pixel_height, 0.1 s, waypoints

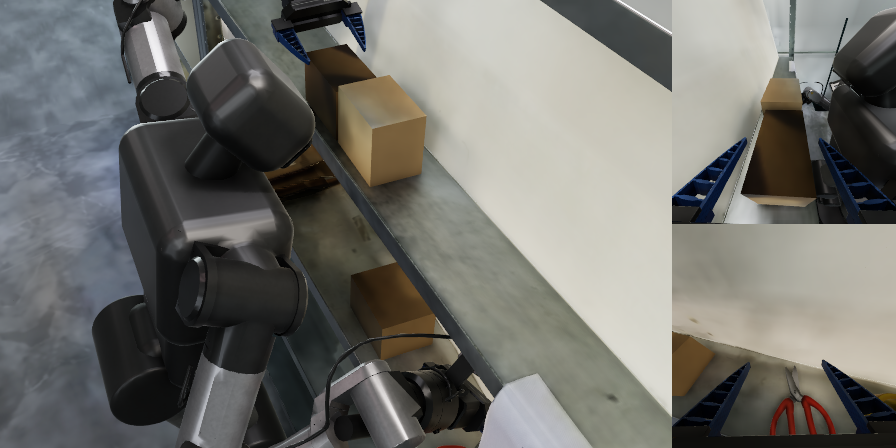R 242 1035 752, 65 58 50, 61 -1 -79, 101. L -3 647 1178, 40 32 -86, -91 1 -42, 100. Camera 1163, 0 66 75, 100 0 0

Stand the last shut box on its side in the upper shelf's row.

L329048521500500501501
